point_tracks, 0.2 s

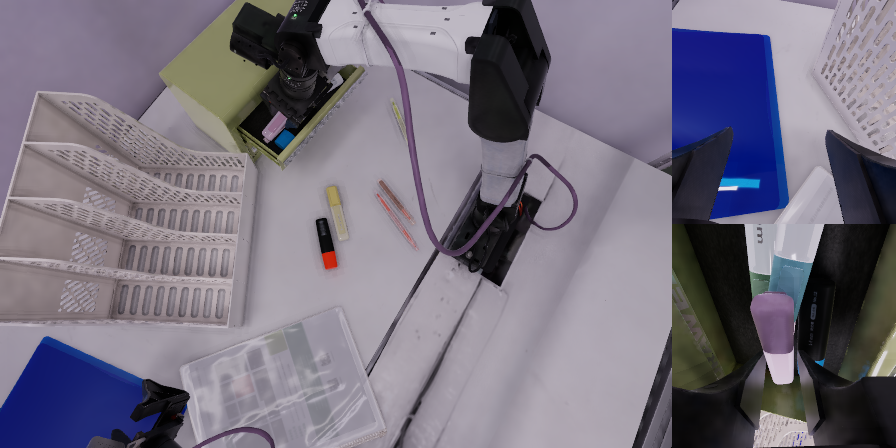R -98 -207 690, -13 -2 99, 76 64 12, 31. L -331 301 586, -84 -43 32, 49 -87 10, 87. Camera 736, -1 -25 -97
0: (283.5, 94.0, 0.571)
1: (273.9, 105.8, 0.687)
2: (294.6, 123.9, 0.693)
10: (183.4, 458.5, 0.548)
11: (148.5, 380.6, 0.592)
12: (112.7, 441.5, 0.581)

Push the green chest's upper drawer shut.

0: (284.6, 86.6, 0.545)
1: (274.5, 100.3, 0.661)
2: (295.6, 118.8, 0.667)
